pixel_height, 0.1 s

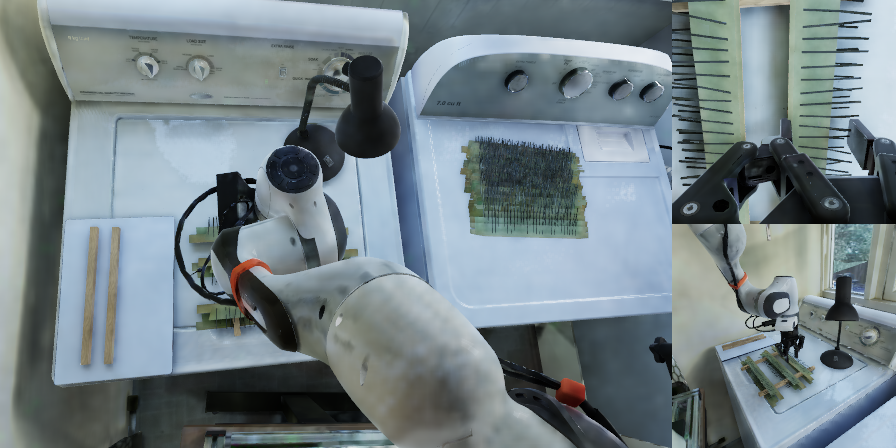R 52 845 215, 0 100 3, -10 -3 99, 47. Camera 875, 20 95 26, 98 -21 0

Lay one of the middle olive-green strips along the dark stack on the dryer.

R273226032500500500460
